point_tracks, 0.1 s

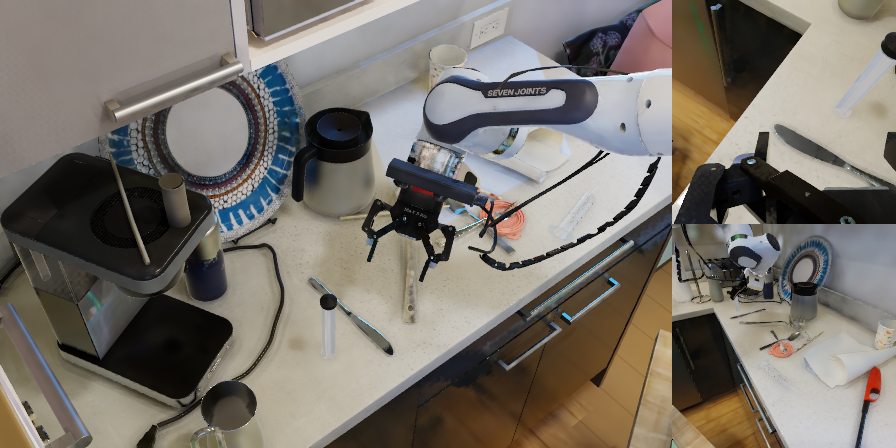R 97 79 1251, -33 94 8, -92 -34 17, 87. Camera 1100, 0 -69 -72
0: (419.7, 203.7, 1.241)
1: (425.3, 283.6, 1.242)
2: (364.7, 260.6, 1.260)

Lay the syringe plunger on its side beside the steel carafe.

0: (403.8, 211.3, 1.243)
1: (404.3, 291.6, 1.231)
2: (346.3, 265.3, 1.262)
